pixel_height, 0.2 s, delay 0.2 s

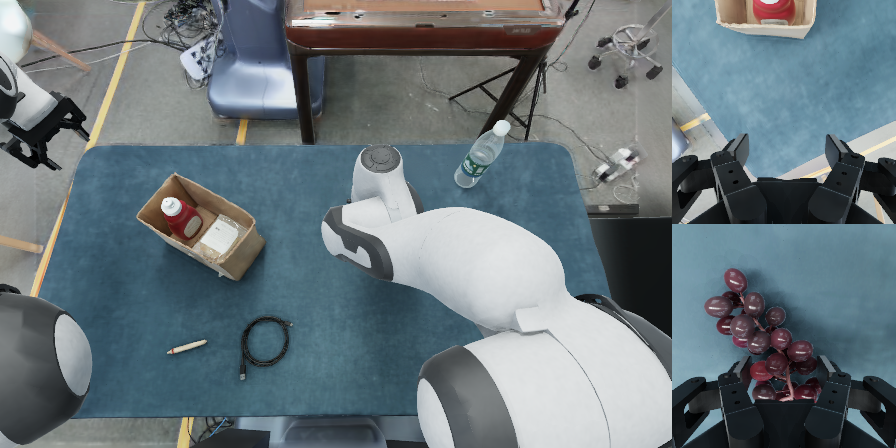R 77 851 344, 0 100 0, 9 0 -100, 57. L -528 597 408, -5 100 3, -49 0 -87, 68. Camera 883, 0 92 39, 100 0 0

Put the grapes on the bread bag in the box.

R367222077500495500460 L069150286500500500501
